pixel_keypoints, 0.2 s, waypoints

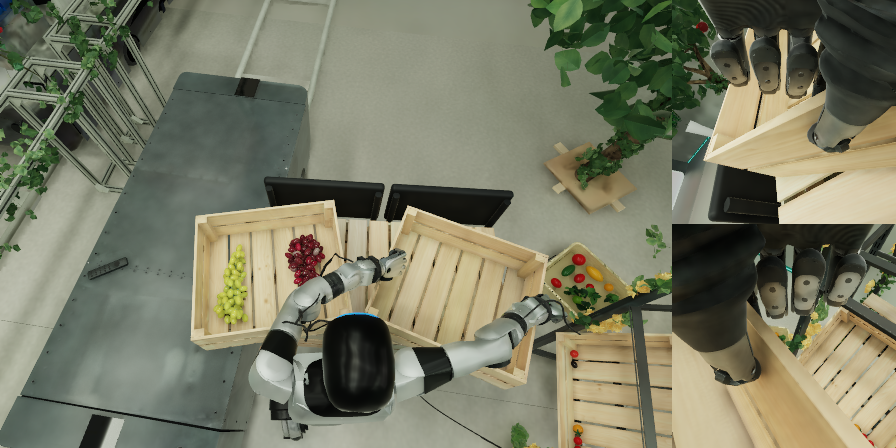R 547 248 1047, -4 49 87, -88 40 -26, 21, tips 9 -73 138, 10 -109 139, 14 -82 88, 27 -83 81, 44 -87 80. L 149 108 1123, -10 -10 99, 99 3 11, 12, tips 10 85 133, 7 112 136, 12 85 87, 24 86 79, 40 92 76. Camera 1422, 1 -48 -88

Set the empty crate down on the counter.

R718613504696630501692635506t500500500i500500500 L561566499553551498547551499t500500500i500500500
